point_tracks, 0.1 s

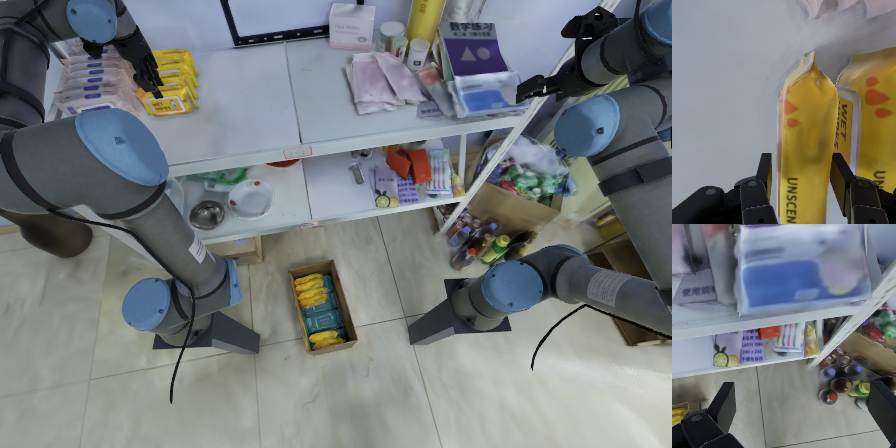R 465 -290 717, -1 -5 100, 100 -4 1, 87. L -513 -389 894, 1 45 89, -18 -88 44, 41. Camera 1691, 0 -45 -89
0: (577.6, 76.6, 0.597)
1: (513.6, 99.7, 0.716)
2: (559.6, 97.8, 0.717)
10: (134.0, 49.9, 0.786)
11: (159.3, 82.2, 0.907)
12: (157.7, 96.8, 0.880)

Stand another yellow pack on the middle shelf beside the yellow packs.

10: (130.3, 43.8, 0.773)
11: (156.4, 77.4, 0.893)
12: (154.8, 92.0, 0.867)
